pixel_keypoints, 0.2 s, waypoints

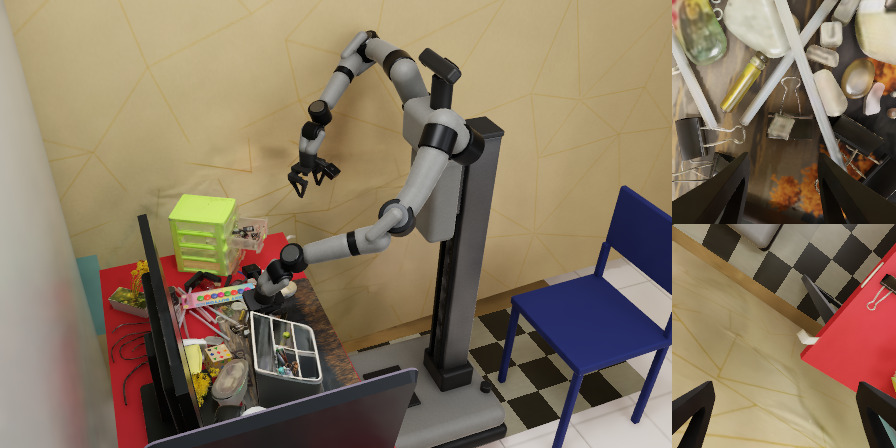R -85 -114 2113, 1 83 56, -58 46 -68, 89. L -216 252 1850, -24 64 73, 86 -21 46, 43. Camera 1289, 0 -83 -56

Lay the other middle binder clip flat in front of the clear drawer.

R472397500485435502462459498 L430600504435631504412642502
